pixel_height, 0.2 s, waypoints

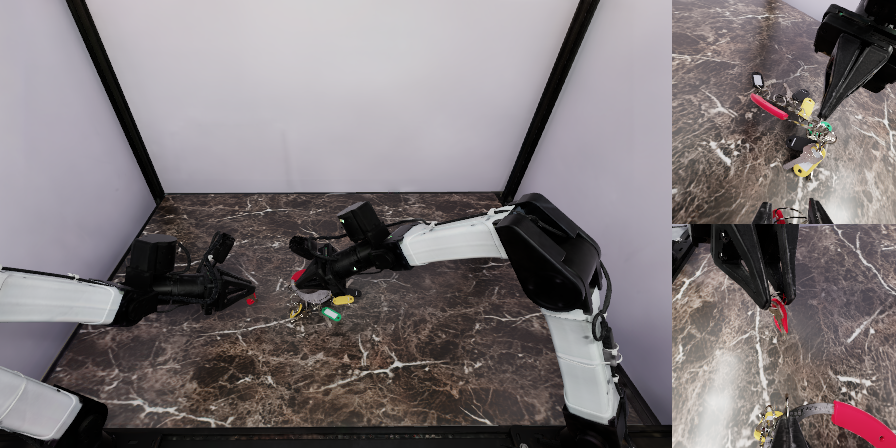R -73 563 460, -86 50 -7, -5 6 100, 2. L -187 556 445, 85 39 35, 49 -33 -81, 19. Camera 656, 0 65 76, 100 0 0

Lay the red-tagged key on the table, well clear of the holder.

R302283094500500500498 L239279098502467512499
